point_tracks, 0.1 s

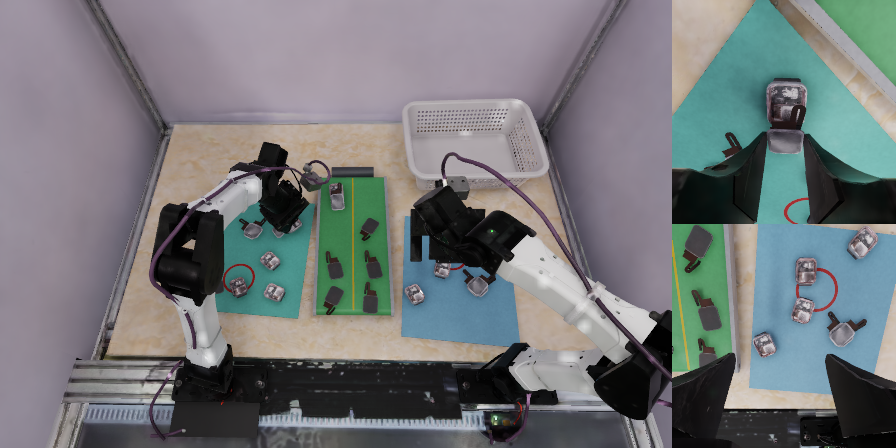R 214 50 857, 4 -10 99, 100 -1 -4, 87. L -132 -2 1065, 29 27 92, 62 67 -40, 33. Camera 954, -3 -51 -86
0: (454.1, 259.2, 0.738)
1: (413.9, 248.4, 0.860)
2: (466.6, 248.0, 0.855)
10: (262.6, 208.8, 0.955)
11: (290.0, 230.3, 1.054)
12: (278.1, 216.3, 1.076)

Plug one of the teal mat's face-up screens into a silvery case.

0: (454.2, 259.1, 0.738)
1: (414.0, 248.4, 0.860)
2: (466.7, 248.0, 0.855)
10: (264.3, 211.9, 0.973)
11: (288.4, 232.6, 1.074)
12: (280.1, 222.9, 1.089)
